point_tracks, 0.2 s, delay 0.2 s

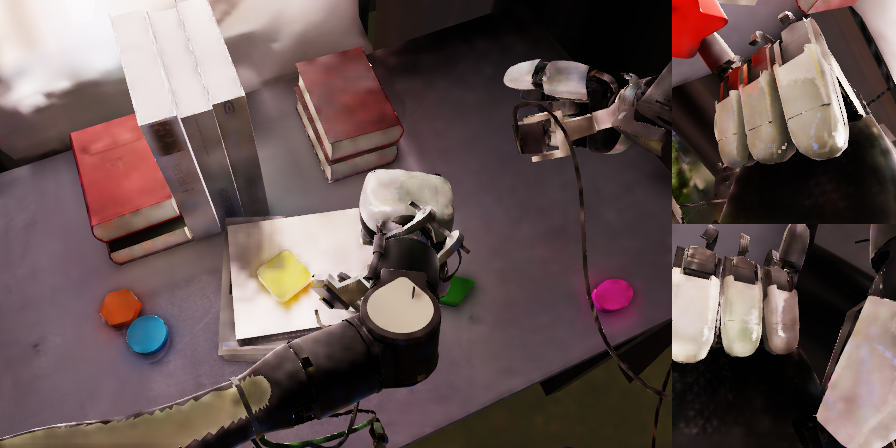R 238 -172 727, -56 -68 48, -54 -14 -83, 48, tips 38 109 73, 41 36 79, 25 77 8, 41 75 -4, 54 73 -18. L 99 41 656, 58 38 72, -1 -88 47, 39, tips 37 -102 78, 36 -37 81, 24 -73 13, 39 -71 1, 54 -71 -12. Camera 738, 0 -47 -88
0: (597.2, 146.3, 0.670)
1: (530.8, 96.8, 0.755)
2: (516.4, 78.9, 0.699)
3: (0.038, 0.109, 0.073)
4: (0.041, 0.036, 0.079)
5: (0.025, 0.077, 0.008)
6: (0.041, 0.075, -0.004)
7: (0.054, 0.073, -0.018)
10: (365.5, 219.4, 0.570)
11: (420.8, 236.9, 0.670)
12: (425.1, 283.4, 0.642)
13: (0.037, -0.102, 0.078)
14: (0.036, -0.037, 0.081)
15: (0.024, -0.073, 0.013)
16: (0.039, -0.071, 0.001)
17: (0.054, -0.071, -0.012)

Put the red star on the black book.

0: (597.3, 146.2, 0.670)
1: (531.5, 97.4, 0.758)
2: (515.8, 77.9, 0.696)
3: (0.038, 0.108, 0.072)
4: (0.042, 0.037, 0.079)
10: (314.2, 215.4, 0.599)
11: (373.8, 239.0, 0.695)
12: (376.8, 262.7, 0.680)
13: (0.036, -0.103, 0.078)
